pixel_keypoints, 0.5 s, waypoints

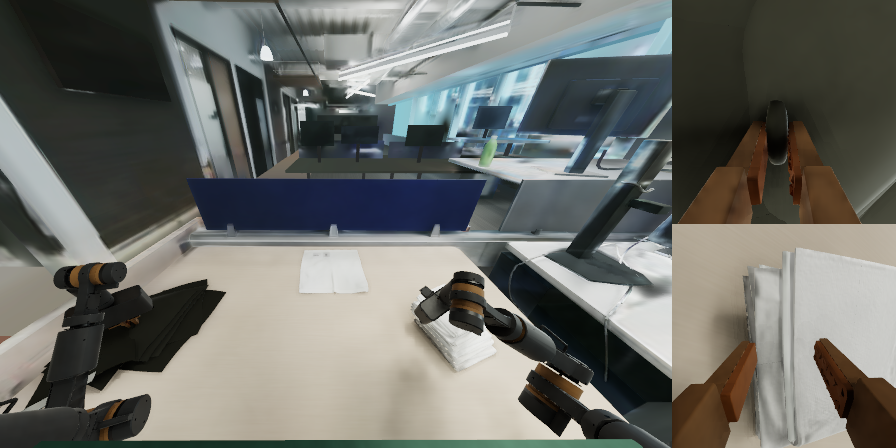R 303 269 595, 15 57 81, 86 -48 17, 32. L -665 324 614, -19 73 66, 78 -29 55, 9. Base. Camera 637, 0 -88 -47

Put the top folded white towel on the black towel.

R604610543586631535600617537 L277624500302645496294651505 B500500500
